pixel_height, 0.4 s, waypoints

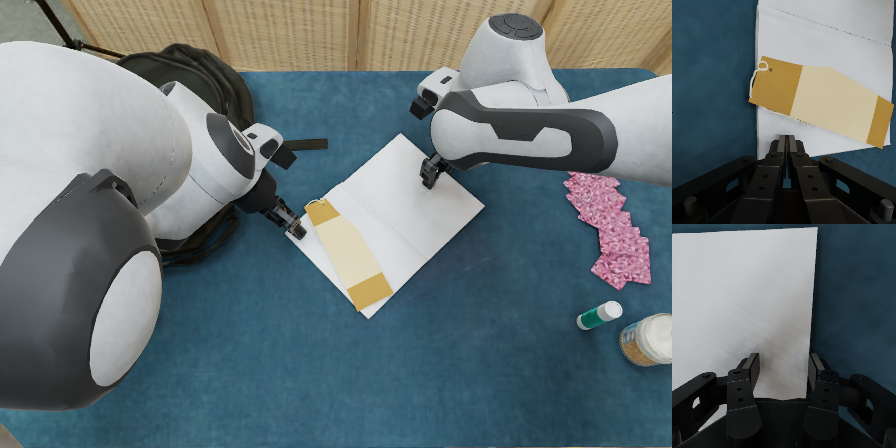R 191 811 440, -12 99 -11, 70 16 69, 44. L -67 808 327, 50 84 -20, 60 -50 -62, 1. Camera 834, 0 92 39, 100 0 0

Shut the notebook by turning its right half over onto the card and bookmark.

R438171033500500500499 L296231019500500500499
